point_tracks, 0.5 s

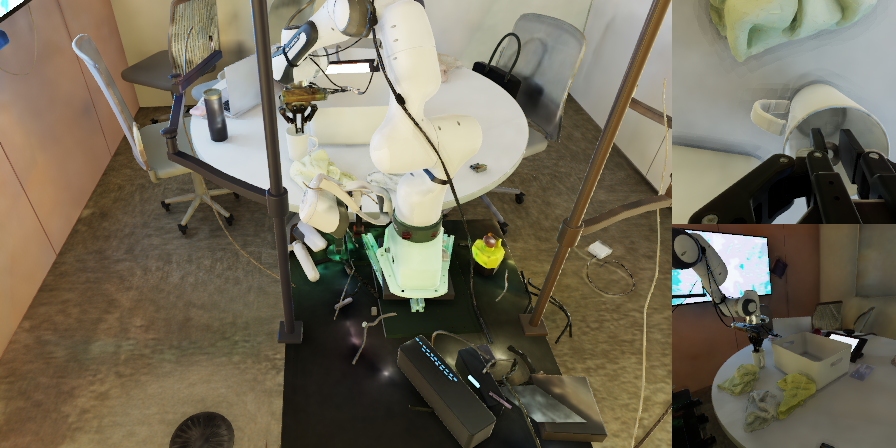R -126 -328 1718, 0 78 63, -98 12 -14, 17. Camera 955, 0 -76 -64
0: (297.6, 96.5, 1.643)
1: (304.8, 128.6, 1.721)
2: (294.0, 129.6, 1.716)

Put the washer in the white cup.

0: (295.7, 105.6, 1.674)
1: (300.3, 136.6, 1.752)
2: (294.6, 137.1, 1.750)
